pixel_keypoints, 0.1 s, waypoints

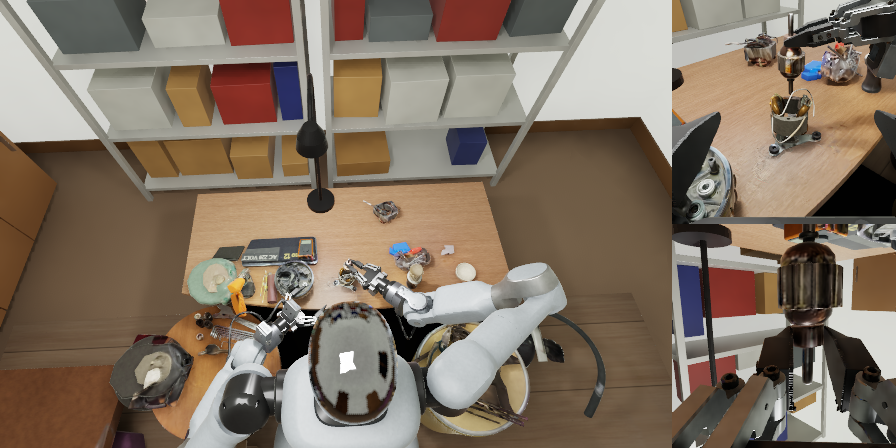R 47 137 1345, -72 -44 54, -67 63 -38, 20. L -67 239 1283, 67 -51 53, 73 59 -35, 98. Camera 1556, -1 -50 -86

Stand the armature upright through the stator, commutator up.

R538588513514560509510566515 L454641500494626498467589502
